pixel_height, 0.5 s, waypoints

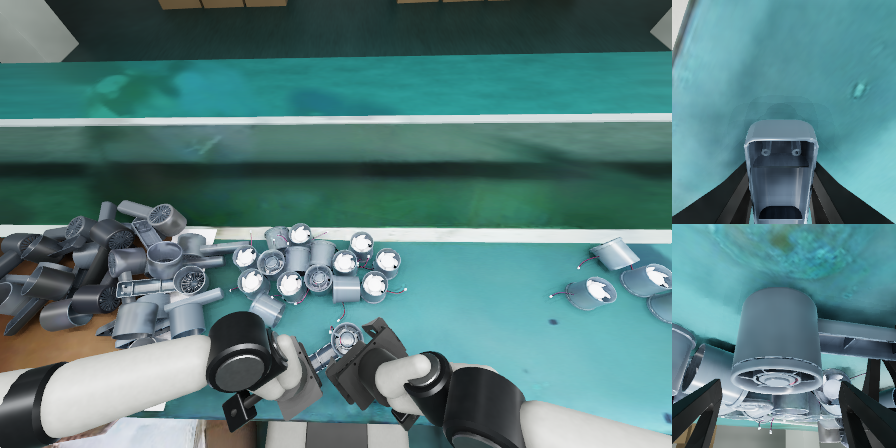R 12 505 41, -37 84 40, -75 -1 -67, 73. L -82 559 0, 6 100 5, -52 -1 86, 32. Camera 581, -3 87 50, 100 3 0

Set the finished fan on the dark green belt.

R350342062502500501501 L302373022500500500488
